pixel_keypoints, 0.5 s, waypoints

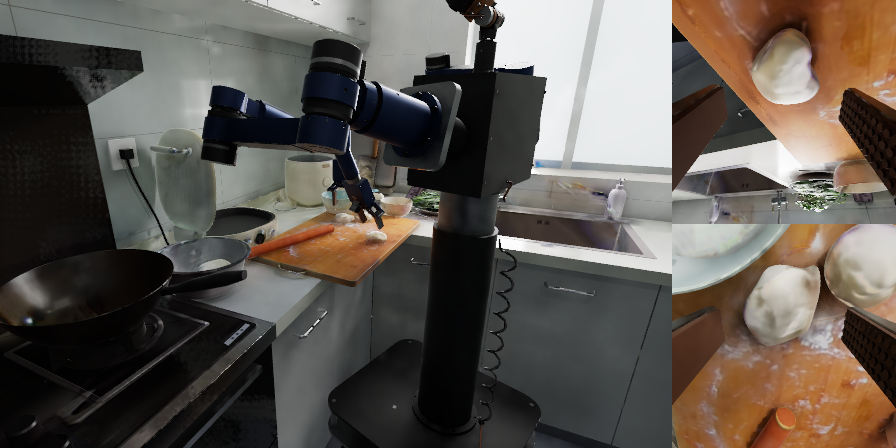R 32 -73 1472, 0 95 33, 93 12 -34, 71. L 122 -1 1254, 37 74 56, -62 -25 74, 69. Camera 490, 0 -95 -32

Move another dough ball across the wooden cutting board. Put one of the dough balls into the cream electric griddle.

R509444510496487511521490508 L528476518528510521551521519
